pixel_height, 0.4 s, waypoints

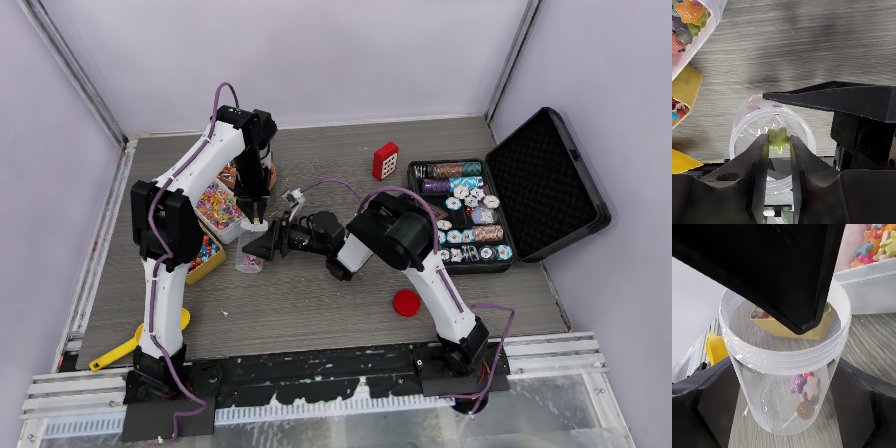R -210 814 470, -97 -2 22, 14 70 70, 64. L -200 773 520, -1 100 -8, 100 1 -1, 18. Camera 894, -2 84 54, 100 2 0

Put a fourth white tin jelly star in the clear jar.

R254243080500500500458 L257215122501500500515
